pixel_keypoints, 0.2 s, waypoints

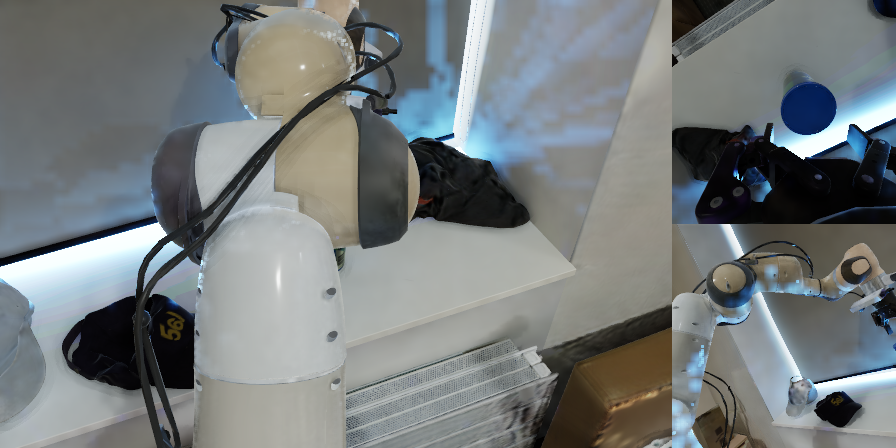R -13 -112 1127, 0 72 70, -99 -8 7, 88. Camera 907, 0 -75 -66

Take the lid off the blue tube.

R492328505521417505464411505
